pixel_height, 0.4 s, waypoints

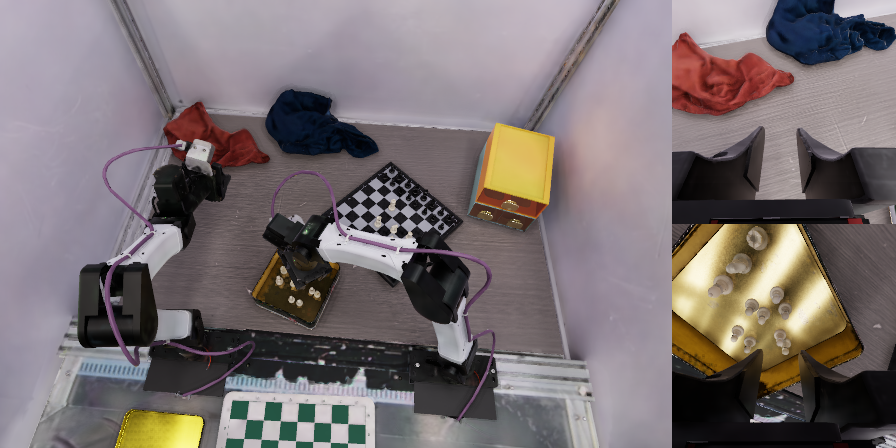R -51 925 369, -13 97 21, 86 0 51, 40. L -279 832 612, 31 27 91, 95 0 -32, 35. Camera 991, 1 87 49, 100 -1 0

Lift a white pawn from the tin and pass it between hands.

R309284038500497499499 L221175158499500500499
